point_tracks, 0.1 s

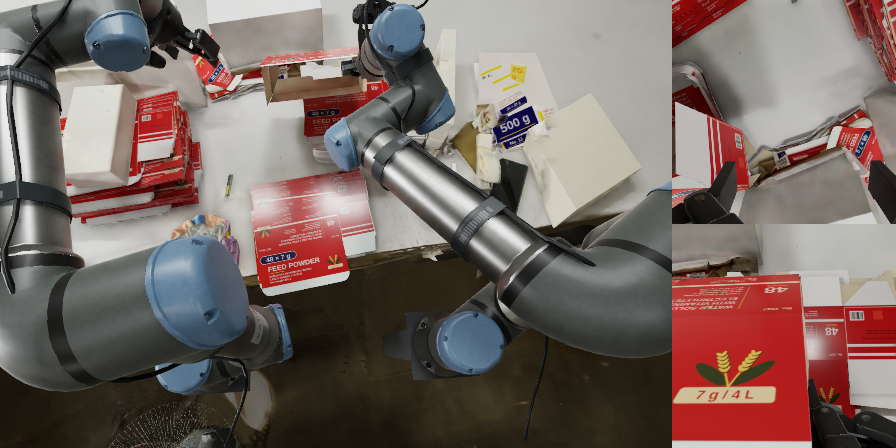R 67 -346 850, -9 -20 98, 99 -10 7, 3. L -291 -344 775, 14 9 99, -95 -26 16, 87. Camera 979, 0 -32 -95
0: (375.2, 61.3, 0.733)
1: (360.1, 73.8, 0.850)
2: (370.0, 73.1, 0.851)
10: (162.1, 23.8, 0.656)
11: (174.1, 54.9, 0.783)
12: (219.8, 64.5, 0.766)

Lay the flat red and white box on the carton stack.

0: (406.5, 66.7, 0.762)
1: (388.2, 70.7, 0.874)
2: (396.5, 70.1, 0.875)
10: (189.4, 17.2, 0.682)
11: (203.4, 43.9, 0.811)
12: (242.2, 61.9, 0.786)
